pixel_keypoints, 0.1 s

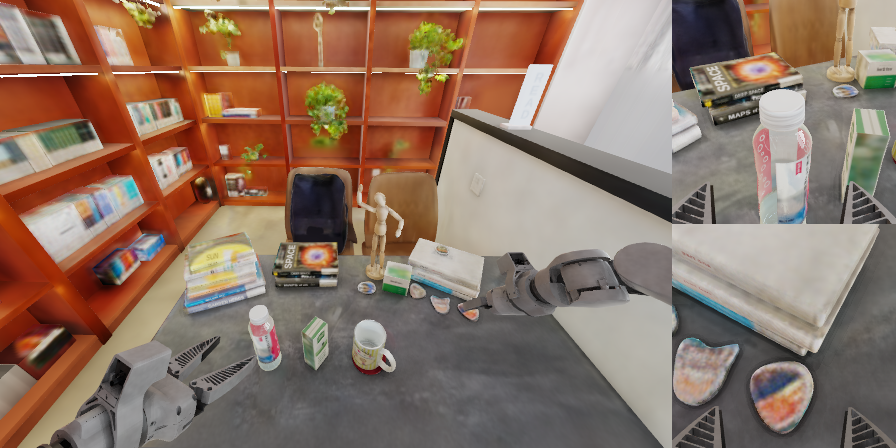R 414 236 699, 2 45 89, 100 1 -3, 80. L -205 253 486, 36 -1 93, 91 23 -35, 85. Base. Camera 649, 0 -84 -55

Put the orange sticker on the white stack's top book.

R664618531622624529659625529 L338749500419709498376674502 B500500500
